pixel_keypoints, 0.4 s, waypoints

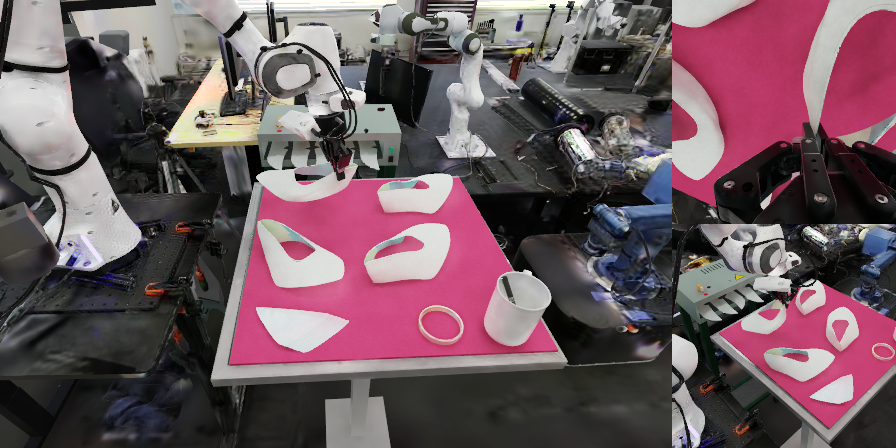R 9 -126 939, 16 81 56, -48 -43 76, 7. Camera 632, 0 -78 -63

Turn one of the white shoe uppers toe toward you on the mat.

R491388526501454524498450519
